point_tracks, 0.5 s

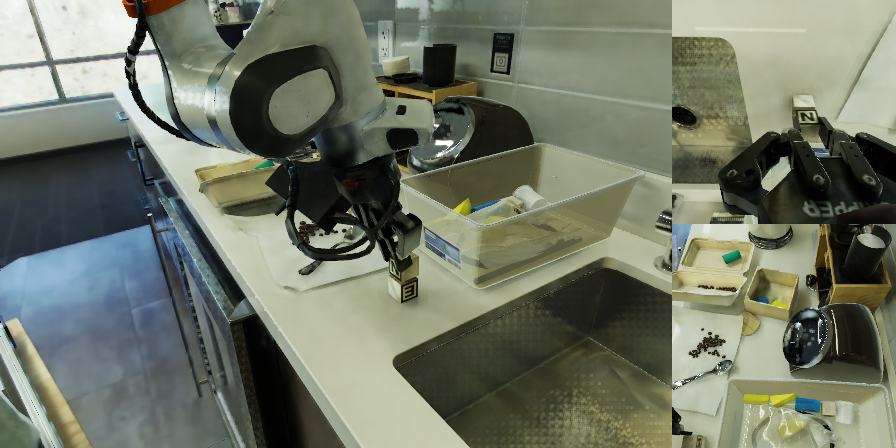R 80 43 594, 33 77 55, -49 -36 79, 29. Camera 377, -6 -89 -45
0: (370.7, 182.4, 0.527)
1: (407.7, 264.2, 0.574)
2: (385.8, 248.8, 0.613)

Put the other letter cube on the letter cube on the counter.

0: (369.3, 182.3, 0.527)
1: (399.6, 259.6, 0.585)
2: (390.5, 253.1, 0.601)
